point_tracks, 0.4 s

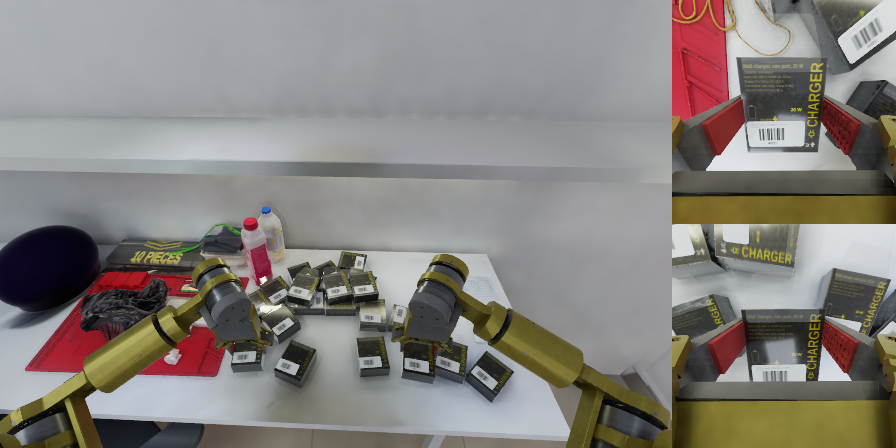R 204 311 794, 4 67 74, 98 12 -17, 71. L -222 322 820, -1 67 74, 100 -4 5, 71. Base. Camera 805, -1 -78 -63
0: (426.2, 328.7, 0.705)
1: (399.7, 346.2, 0.801)
2: (437.1, 353.0, 0.786)
10: (239.2, 329.4, 0.731)
11: (267.2, 348.6, 0.822)
12: (231.4, 350.6, 0.818)
base: (0.000, 0.000, 0.000)

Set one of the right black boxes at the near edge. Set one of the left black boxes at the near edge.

0: (429.9, 337.9, 0.688)
1: (411.0, 357.2, 0.779)
2: (431.7, 359.7, 0.773)
10: (238.2, 331.4, 0.731)
11: (258.6, 351.2, 0.819)
12: (239.0, 351.7, 0.819)
